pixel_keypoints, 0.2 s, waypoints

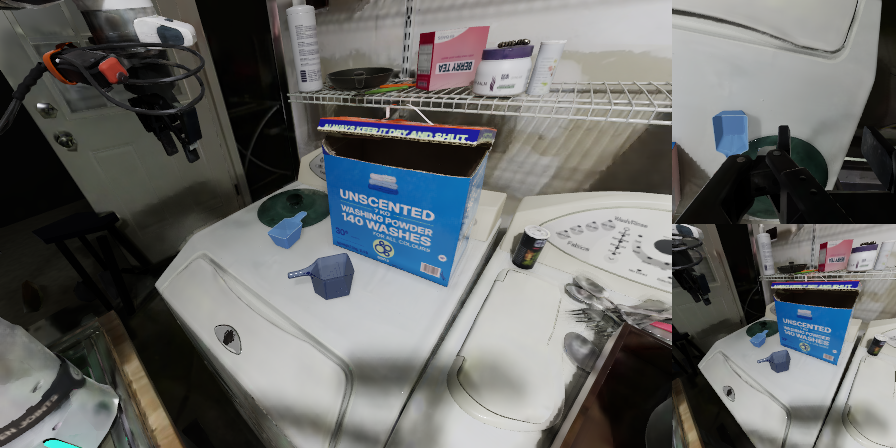R -294 -134 510, 2 74 67, -88 -30 36, 57. Camera 436, -7 -82 -57

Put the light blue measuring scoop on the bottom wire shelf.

R342313514384414525358401520
